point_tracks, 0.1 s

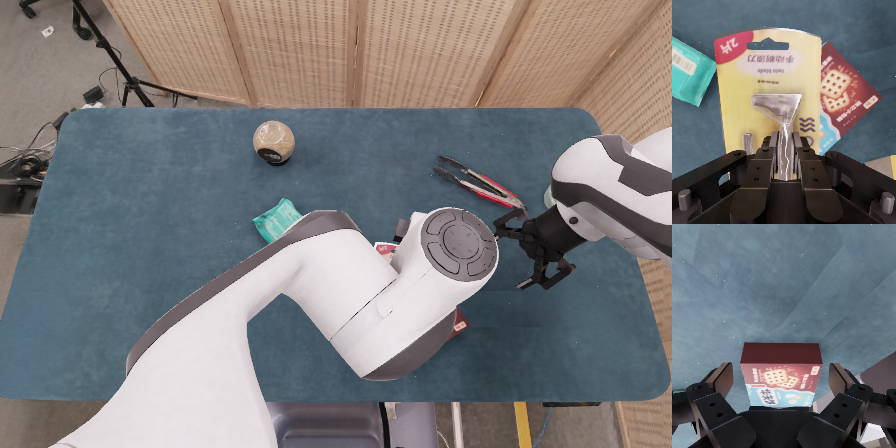R 321 76 727, -43 54 72, 50 81 -31, 85. L 106 128 636, 0 34 94, 95 28 -10, 11. Camera 837, 0 -36 -93
0: (558.3, 230.2, 0.641)
1: (487.4, 241.2, 0.743)
2: (522.6, 287.4, 0.711)
10: (413.6, 287.4, 0.523)
11: (408.9, 303.5, 0.634)
12: (390.8, 297.8, 0.637)

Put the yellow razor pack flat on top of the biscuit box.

0: (558.3, 230.2, 0.641)
1: (487.4, 241.2, 0.743)
2: (522.6, 287.3, 0.711)
10: (437.8, 297.3, 0.536)
11: (425.7, 311.7, 0.647)
12: (414.3, 307.7, 0.649)
